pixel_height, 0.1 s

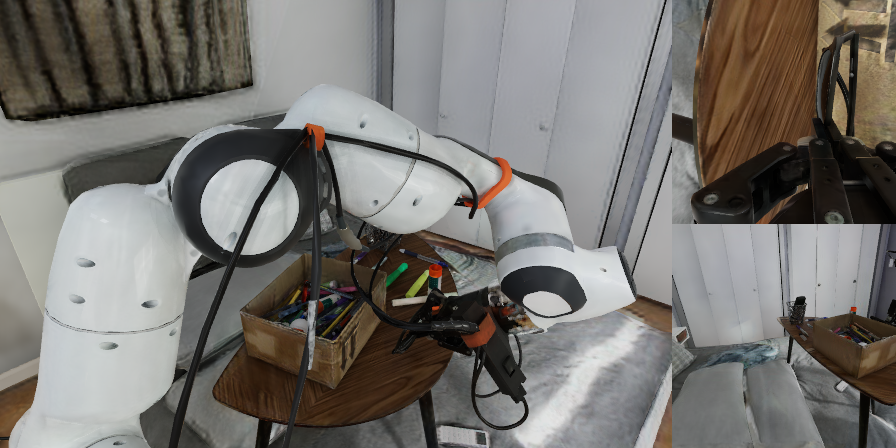R 123 523 584, -68 61 41, -53 -79 31, 5. Camera 590, -2 45 89, 100 5 0

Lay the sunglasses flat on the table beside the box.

R418347028501492503495
